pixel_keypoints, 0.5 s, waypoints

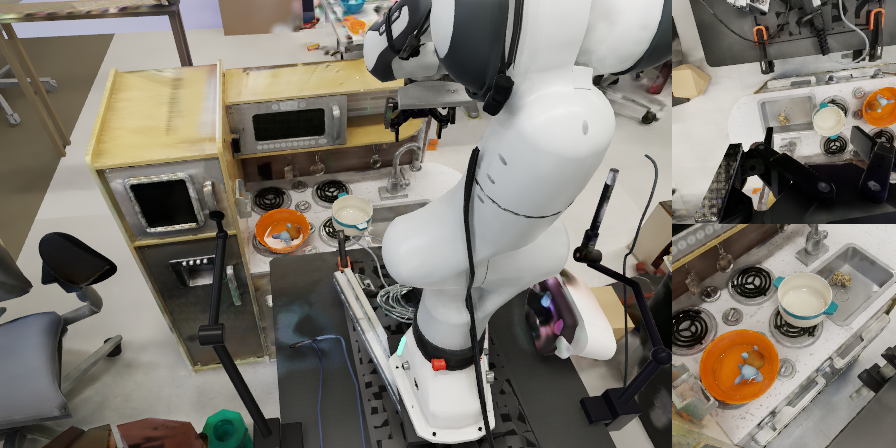R 180 -188 1056, 5 66 75, -100 7 1, 88. Camera 1169, 0 -67 -74

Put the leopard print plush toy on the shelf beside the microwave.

R583378676597425670560432664
